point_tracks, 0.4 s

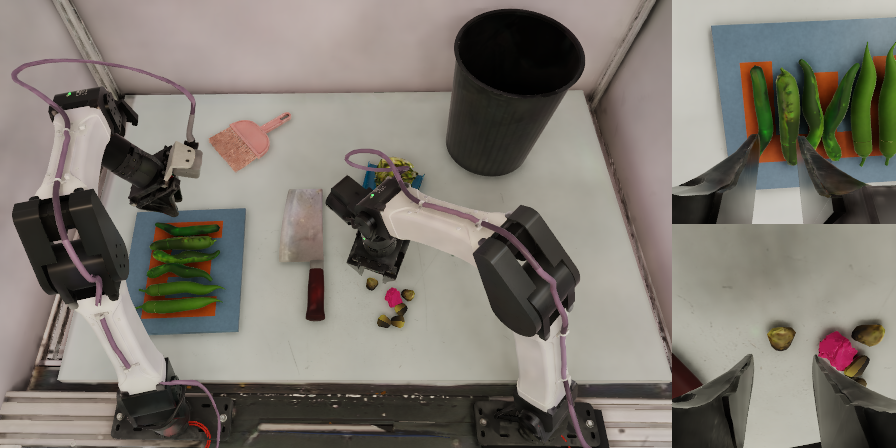R 73 89 1015, 12 29 95, 92 32 -21, 41. L -292 -38 981, 59 43 69, -1 85 -52, 26. Camera 968, -2 -51 -86
0: (371.5, 256.1, 0.902)
1: (359.7, 265.9, 1.022)
2: (390.2, 276.7, 1.009)
10: (118.9, 170.8, 0.898)
11: (173.7, 213.9, 0.969)
12: (177.9, 193.1, 0.992)

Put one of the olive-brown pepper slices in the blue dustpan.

0: (368.8, 262.4, 0.920)
1: (360.0, 270.4, 1.041)
2: (388.7, 284.0, 1.025)
10: (119.0, 170.9, 0.898)
11: (173.8, 214.0, 0.969)
12: (178.0, 193.0, 0.992)
